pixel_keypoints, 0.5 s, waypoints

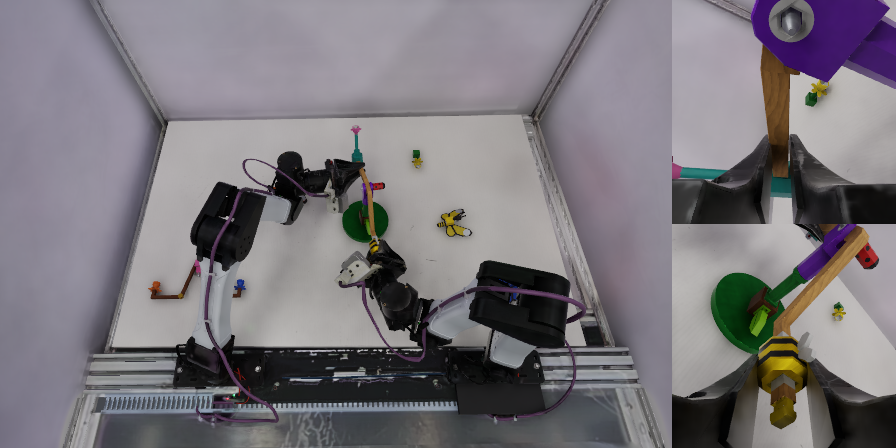R 94 57 941, -32 -77 55, 66 -60 -46, 34. L 62 -139 1030, 99 -15 5, 9 83 55, 12. Camera 968, -3 -48 -88

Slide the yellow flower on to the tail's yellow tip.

R561602503537539494542532511 L478428500525424497524413503
